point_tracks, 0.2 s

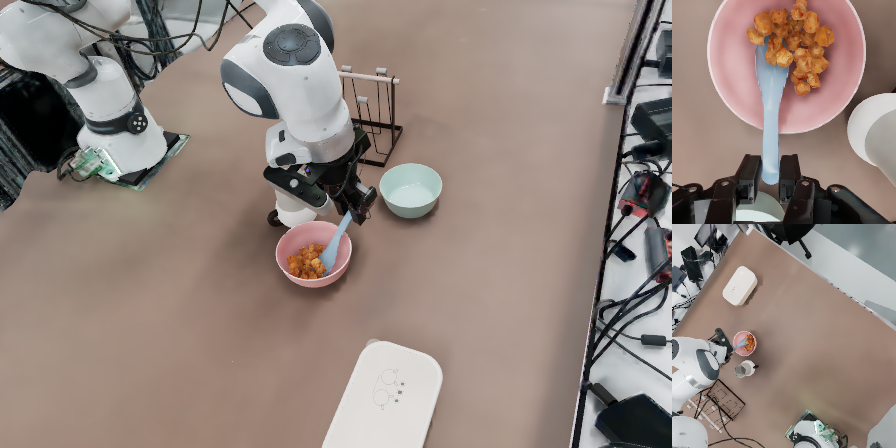R 27 -21 900, 22 53 82, -76 -42 48, 16. Camera 741, -12 -65 -75
0: (335.9, 170.6, 0.802)
1: (359.0, 216.4, 0.891)
2: (343.2, 208.0, 0.909)

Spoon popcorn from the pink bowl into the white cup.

0: (336.9, 168.5, 0.801)
1: (355.4, 213.9, 0.893)
2: (346.6, 209.2, 0.903)
